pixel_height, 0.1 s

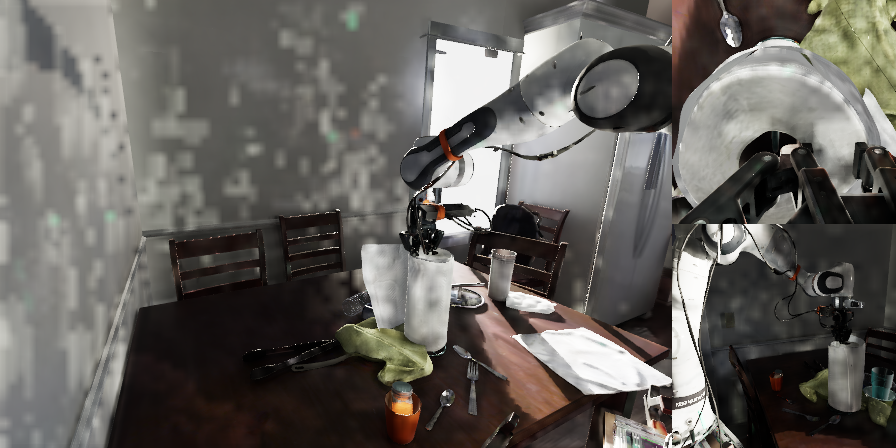R 249 320 897, 1 100 -2, -95 0 -32, 29. Camera 604, 0 23 97, 100 -1 0

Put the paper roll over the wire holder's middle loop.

R420265272502499501471
